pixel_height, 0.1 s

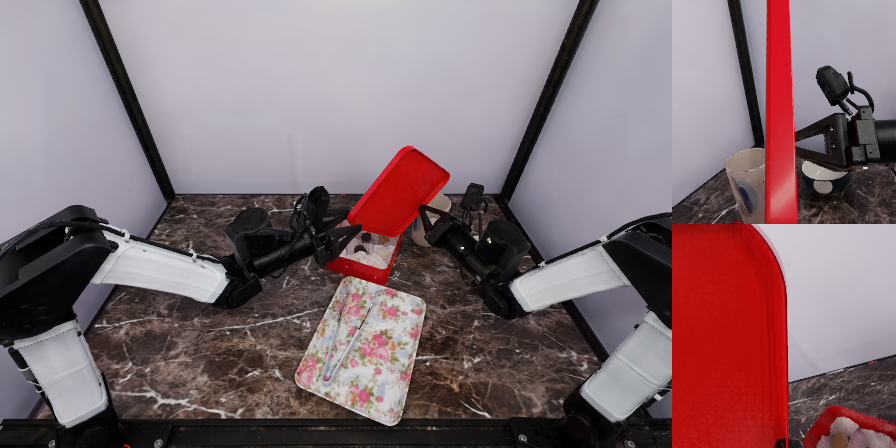R 197 439 558, -48 -11 87, 66 61 44, 2. L 27 400 471, 88 -12 46, 47 12 -87, 41. Camera 658, 0 65 76, 100 0 0

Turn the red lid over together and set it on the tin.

R425210219500500500498 L349222257500500500494
